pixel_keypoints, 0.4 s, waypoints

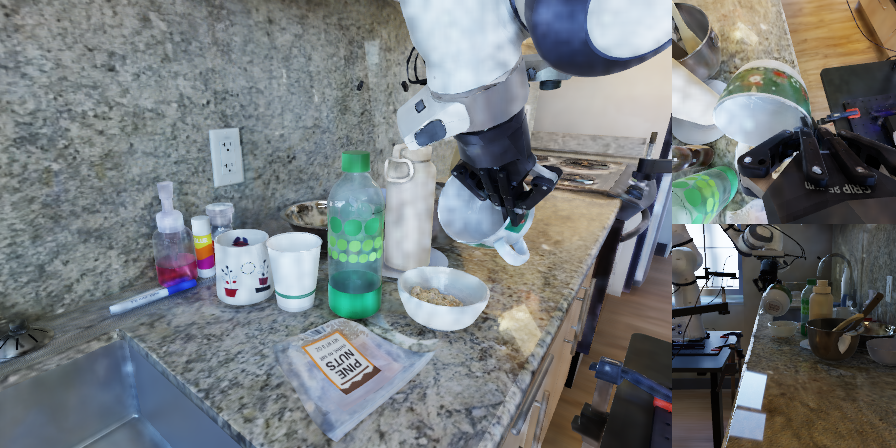R 232 -12 503, 47 65 61, 63 24 -74, 6. Camera 330, 0 -95 -32

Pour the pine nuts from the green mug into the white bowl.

R687318606673446560688450572
